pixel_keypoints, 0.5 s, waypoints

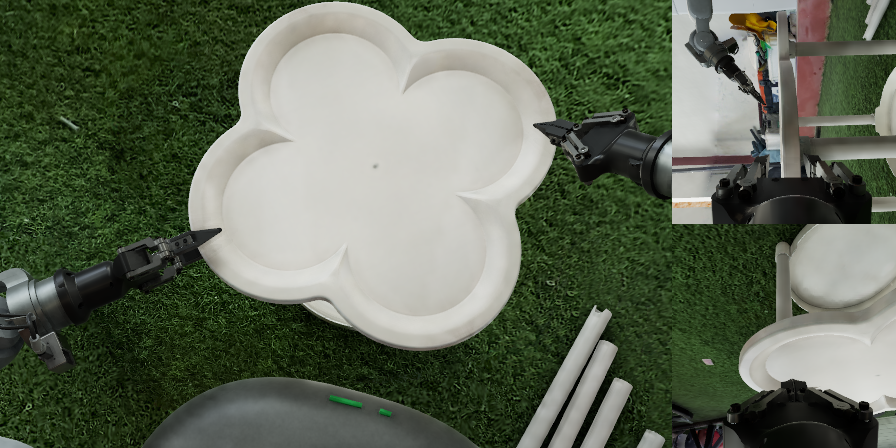R 244 -116 937, -51 -32 80, -72 67 -20, 0. L -149 17 957, 91 -39 12, 0 29 96, 38. Camera 1244, 0 -29 -96

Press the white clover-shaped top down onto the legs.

R728373569665331562654346562 L288580506382530500376515512
